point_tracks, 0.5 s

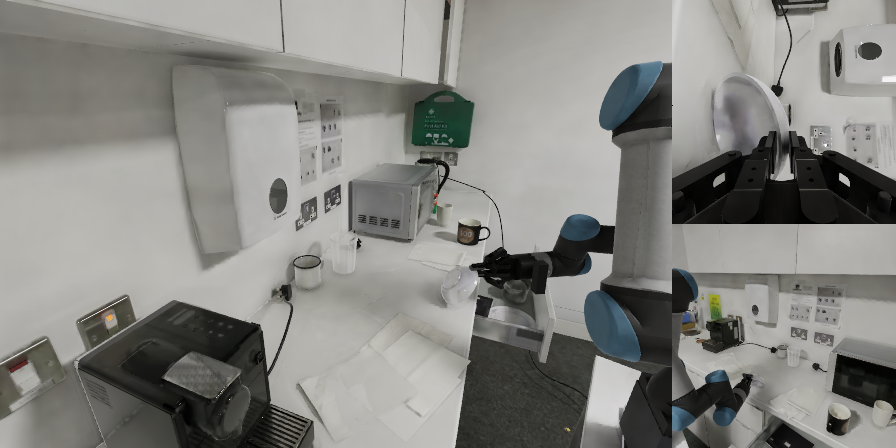R 412 136 954, -99 9 5, -10 -93 -34, 12. Camera 576, -2 -93 -35
0: (518.7, 266.9, 0.948)
1: (476.4, 275.1, 0.960)
2: (476.9, 265.5, 0.949)

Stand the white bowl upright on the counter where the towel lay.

0: (507.9, 252.2, 0.931)
1: (465.8, 263.9, 0.946)
2: (465.0, 257.9, 0.940)
